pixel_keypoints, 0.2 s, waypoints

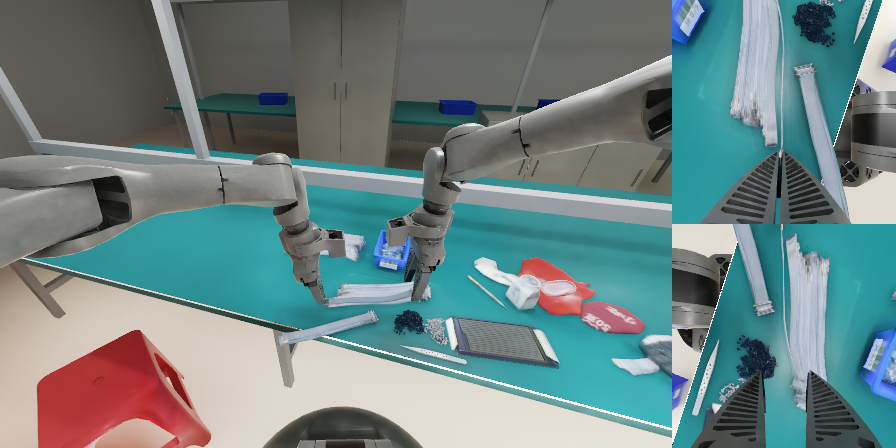R 200 166 715, -5 83 55, -6 -55 83, 57. L -38 201 719, 19 81 55, 7 55 -83, 1. Base. Camera 604, 0 -84 -55

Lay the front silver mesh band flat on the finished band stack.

R585543508579609513571582499 L475564500486615505486610496 B500500500
